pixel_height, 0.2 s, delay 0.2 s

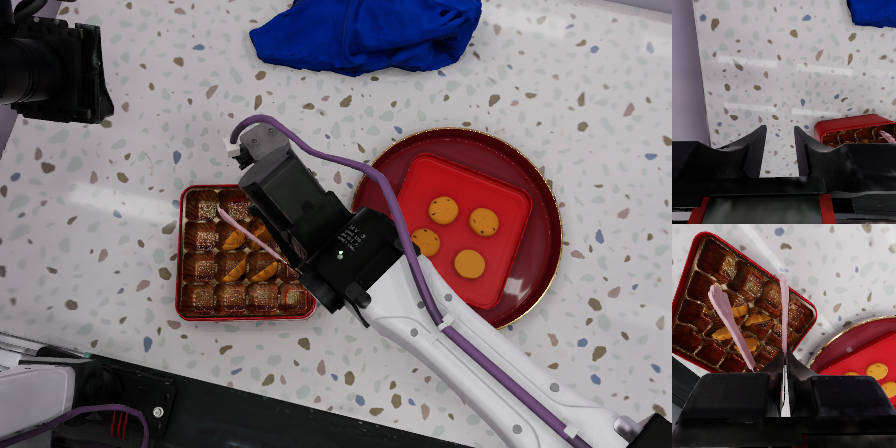R -42 639 135, -32 85 42, 82 2 57, 5. L -290 567 273, 7 87 49, 99 0 -13, 39. Camera 735, 1 98 21, 100 -1 0

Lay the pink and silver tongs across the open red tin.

R258221110504495501495 L088101168500500500501
